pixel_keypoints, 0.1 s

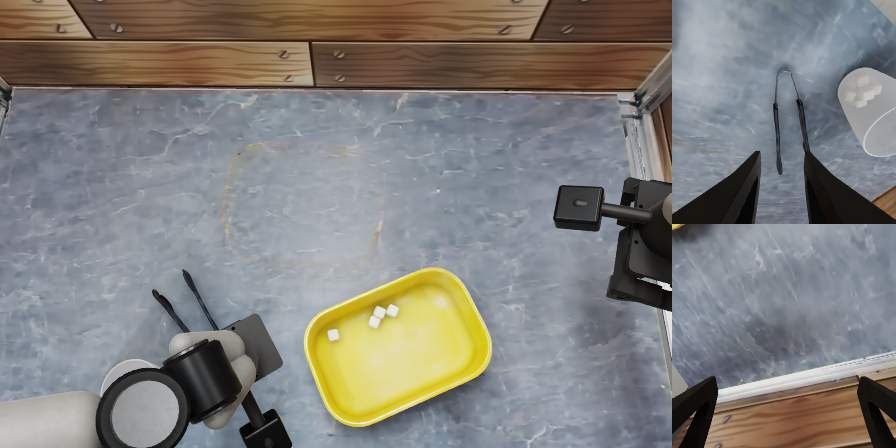R 332 39 580, 3 34 94, 31 -90 32, 89. L -134 168 614, -23 25 94, -85 42 -32, 27. Camera 777, -3 -33 -94

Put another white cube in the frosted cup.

R847496500 L418699510390715506429685509
